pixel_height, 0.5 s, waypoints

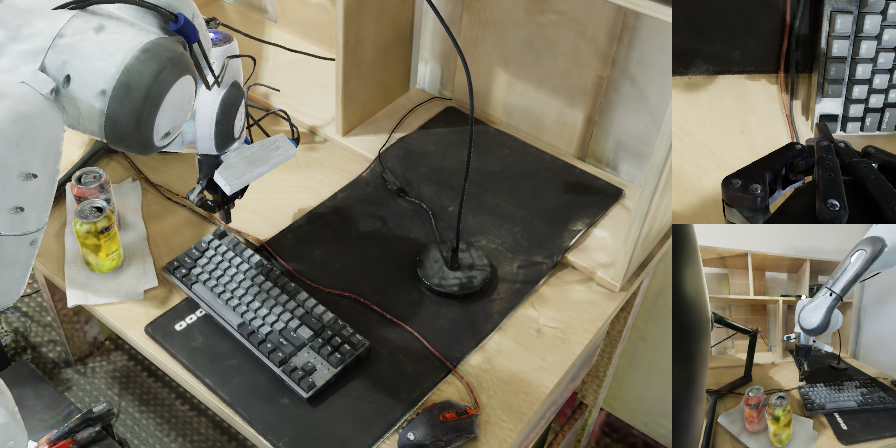R -184 930 1001, -2 100 2, -73 0 -68, 0. Camera 995, 0 69 73, 100 0 0

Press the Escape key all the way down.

R218214073498498499501
